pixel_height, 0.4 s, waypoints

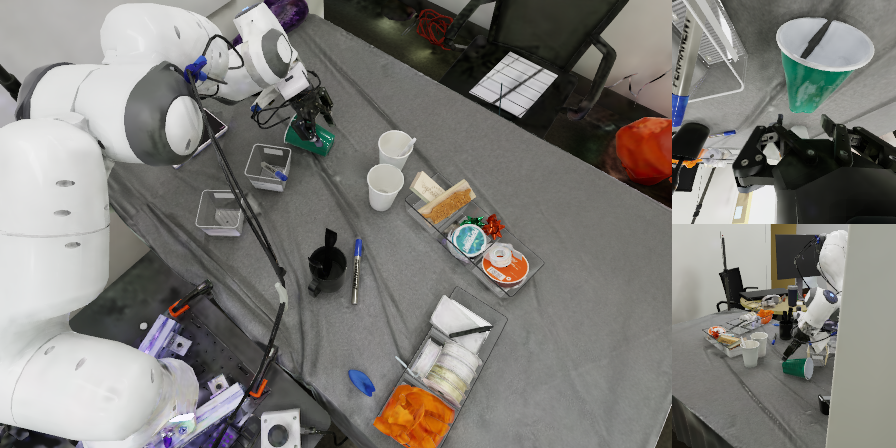R -27 813 681, 44 87 -23, 44 1 90, 68. Camera 894, 0 89 45, 100 0 0

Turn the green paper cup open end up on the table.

R327137061500499500501
